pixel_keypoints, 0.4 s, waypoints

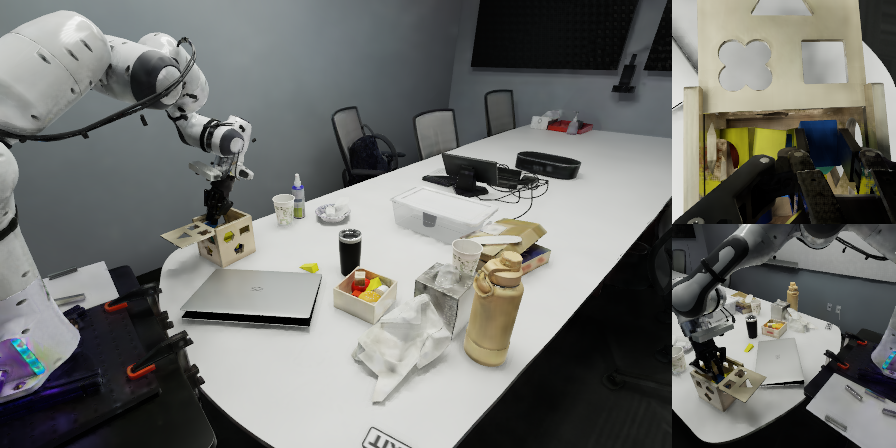R -419 -15 1177, -34 92 17, -75 -38 55, 28. Camera 639, -1 -90 -44

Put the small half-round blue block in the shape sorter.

R388445505380496514377493501
